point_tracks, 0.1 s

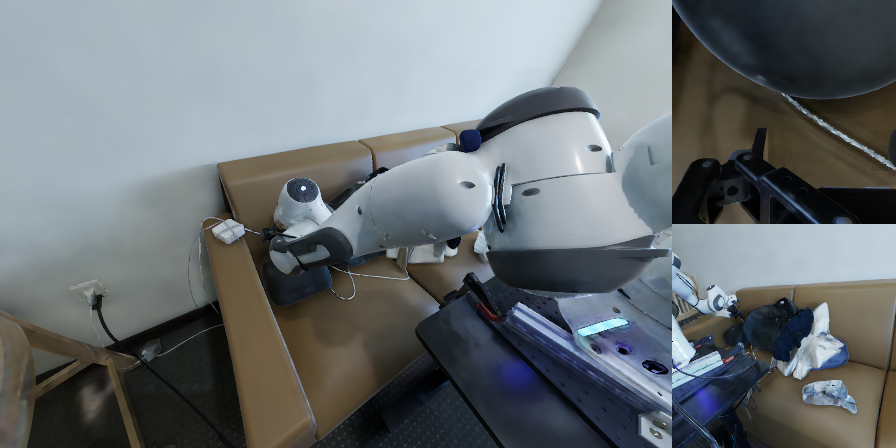R -196 45 756, -36 36 86, -84 27 -47, 87. Camera 760, 6 -74 -67
0: (286.8, 224.7, 0.653)
1: (295.4, 232.3, 0.781)
2: (266.6, 241.2, 0.731)

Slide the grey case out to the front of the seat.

0: (285.6, 229.3, 0.675)
1: (294.1, 235.9, 0.803)
2: (265.8, 244.8, 0.753)
